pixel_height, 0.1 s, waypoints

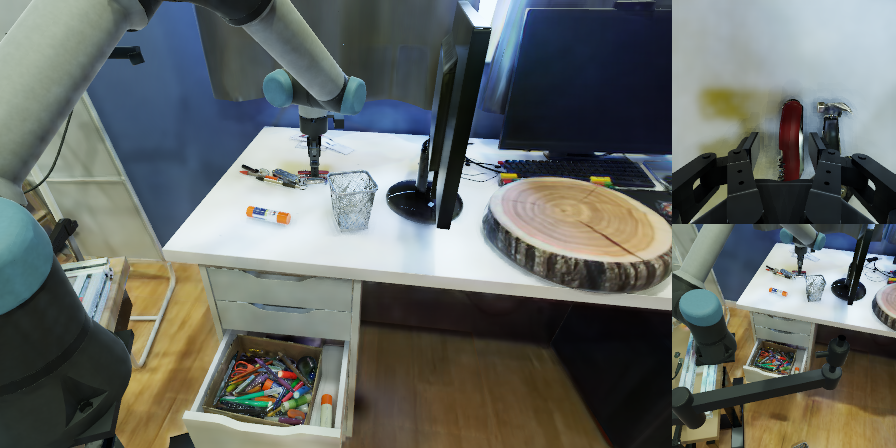R -55 464 949, 0 100 0, 5 0 -100, 46. Camera 490, 1 57 82, 100 -1 0

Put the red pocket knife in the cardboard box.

R315169022499501501499
